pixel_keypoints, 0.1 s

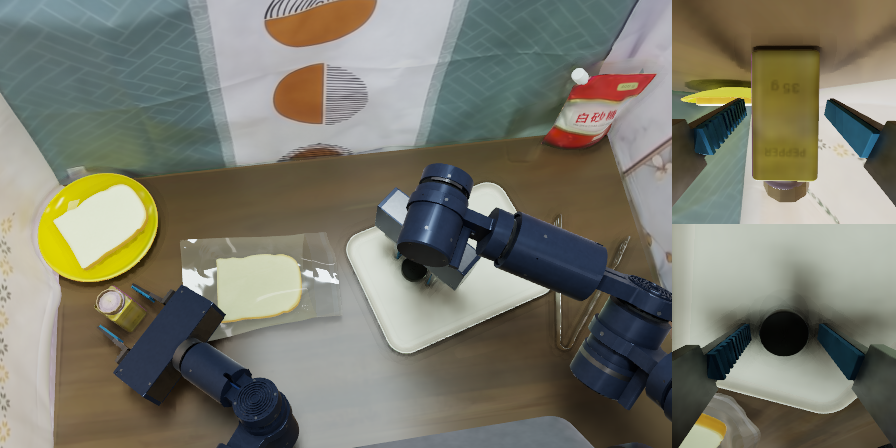R 134 71 1001, 0 39 92, 74 62 -27, 64. L -340 138 951, -78 -32 54, -54 77 -32, 74. Camera 971, 0 -39 -92

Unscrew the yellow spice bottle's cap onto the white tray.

R591516477563534479600580480 L345686485278672487315602485
